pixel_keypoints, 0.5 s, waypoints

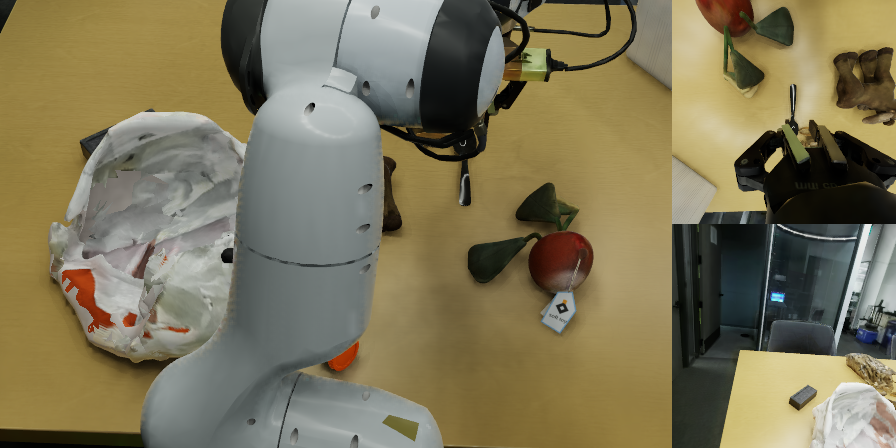R 189 -147 1309, 0 68 73, -100 -7 7, 39. Camera 967, 0 -68 -73

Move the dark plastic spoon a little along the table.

R637324552649419549609415549
